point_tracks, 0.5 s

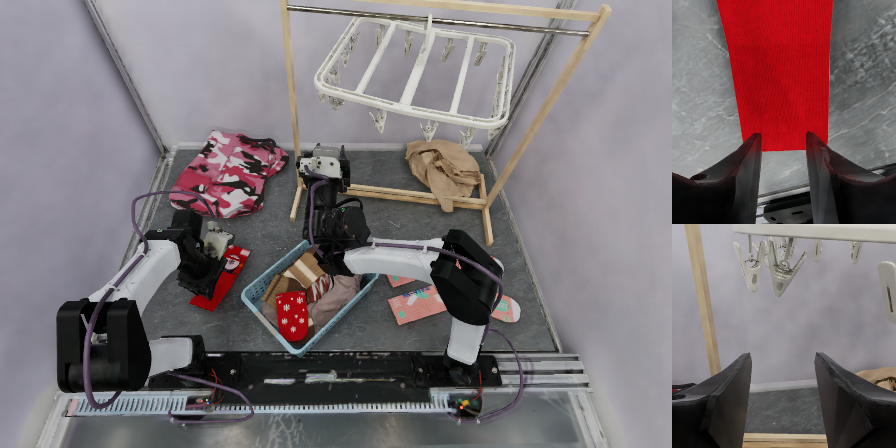R -12 -153 725, 11 -97 21, 99 9 -8, 45. L -329 170 894, 5 42 90, 93 32 -20, 30. Camera 891, 2 -57 -82
0: (323.4, 205.6, 0.700)
1: (314.4, 147.8, 0.727)
2: (345.9, 150.2, 0.722)
10: (184.5, 277.9, 0.785)
11: (213.7, 295.1, 0.889)
12: (196.8, 288.1, 0.899)

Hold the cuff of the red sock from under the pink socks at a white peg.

0: (323.3, 205.5, 0.700)
1: (314.0, 147.6, 0.727)
2: (346.3, 150.2, 0.722)
10: (188.2, 257.9, 0.776)
11: (217.7, 276.6, 0.881)
12: (200.7, 269.7, 0.891)
